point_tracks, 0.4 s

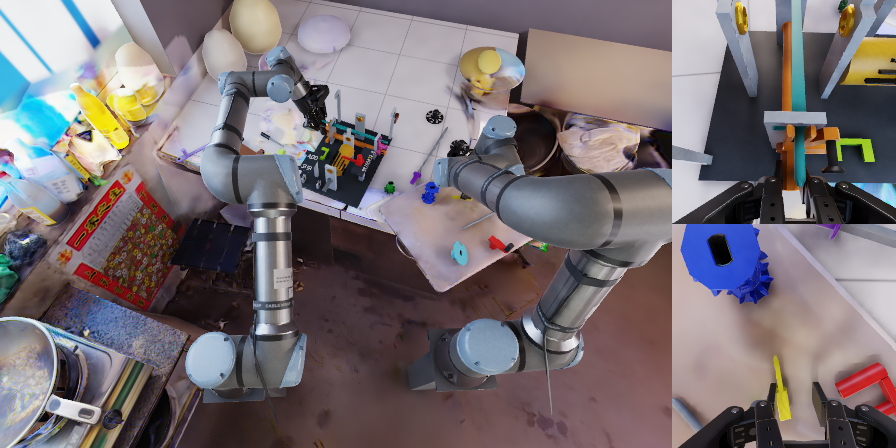R 432 -108 1214, 2 46 89, 28 -85 44, 39. L -43 -346 1336, 46 57 68, -42 81 -40, 18. Camera 1068, -2 -47 -89
0: (476.4, 170.5, 1.107)
1: (463.6, 198.9, 1.201)
2: (465.8, 184.8, 1.227)
10: (308.0, 104.4, 1.254)
11: (322.2, 134.0, 1.328)
12: (326.7, 126.7, 1.344)

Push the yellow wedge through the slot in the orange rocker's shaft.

0: (477.4, 167.2, 1.106)
1: (464.5, 196.0, 1.200)
2: (466.7, 181.8, 1.226)
10: (307.9, 104.4, 1.254)
11: (323.3, 132.2, 1.332)
12: (325.6, 128.4, 1.340)
